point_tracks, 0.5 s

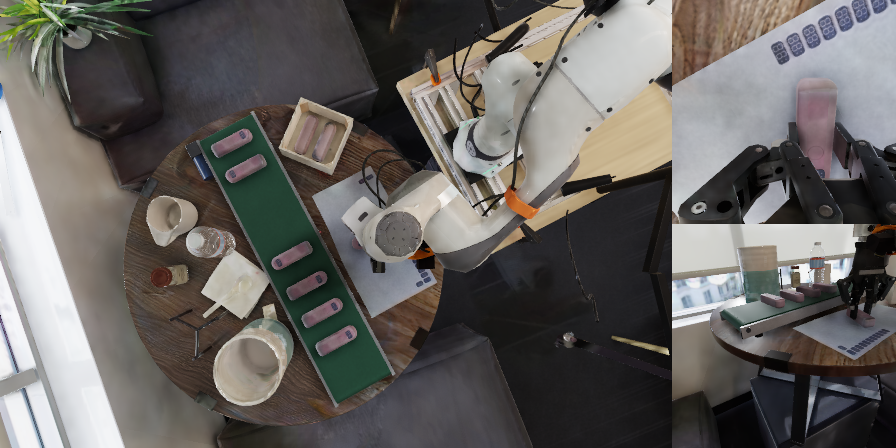R 89 43 938, -1 8 100, 2 100 -8, 30. Camera 963, 0 -8 -100
0: (380.0, 240.6, 0.819)
1: (373.7, 231.9, 0.940)
2: (374.4, 253.1, 0.936)

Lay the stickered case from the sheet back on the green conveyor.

0: (381.4, 256.6, 0.740)
1: (374.5, 251.6, 0.860)
2: (375.3, 261.0, 0.859)
